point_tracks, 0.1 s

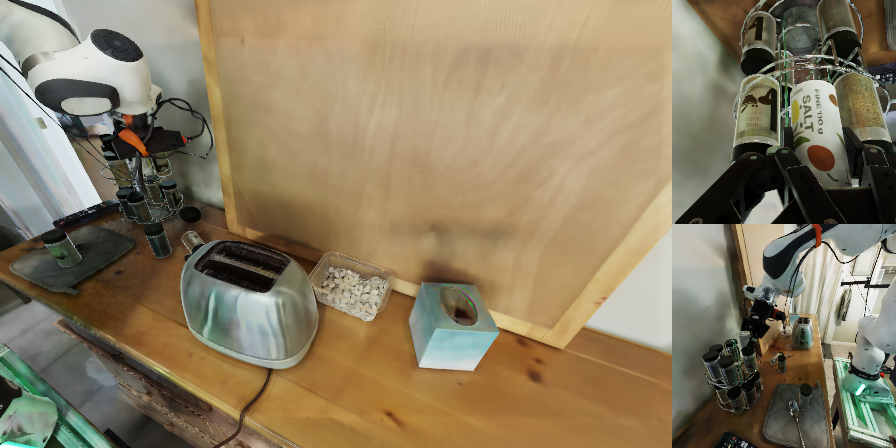R -542 -191 743, -48 35 80, -72 36 -59, 41. Camera 542, 7 -81 -58
0: (133.7, 126.8, 0.647)
1: (151.3, 152.4, 0.761)
2: (125.6, 157.1, 0.725)

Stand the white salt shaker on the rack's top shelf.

0: (134.9, 130.1, 0.651)
1: (144.4, 156.6, 0.754)
2: (135.2, 158.4, 0.741)
